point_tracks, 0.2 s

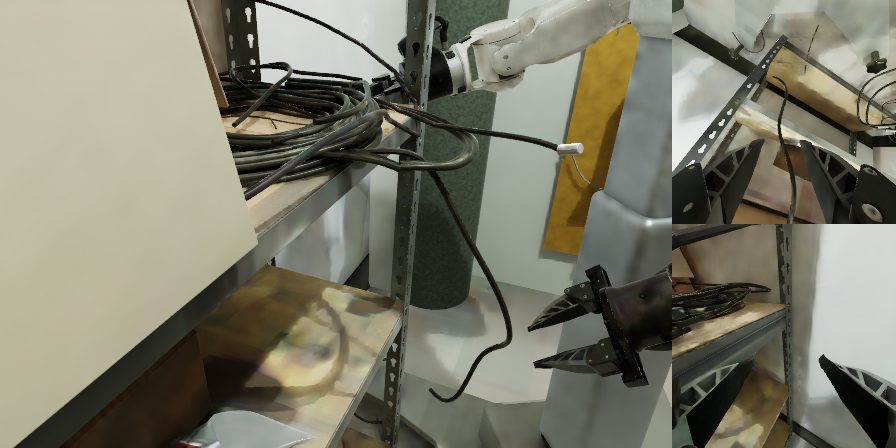R 35 -198 823, -95 31 5, -9 -42 90, 78. L 254 148 606, -75 42 52, -4 75 -66, 44. Camera 170, -1 -89 -46
0: (424.5, 84.4, 0.817)
1: (360.4, 113.6, 0.779)
2: (353.2, 101.7, 0.868)
10: (642.4, 311.0, 0.544)
11: (545.6, 366.3, 0.585)
12: (533.5, 319.7, 0.628)

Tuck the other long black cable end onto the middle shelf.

10: (636.2, 314.7, 0.550)
11: (539.8, 368.5, 0.590)
12: (528.9, 322.2, 0.634)
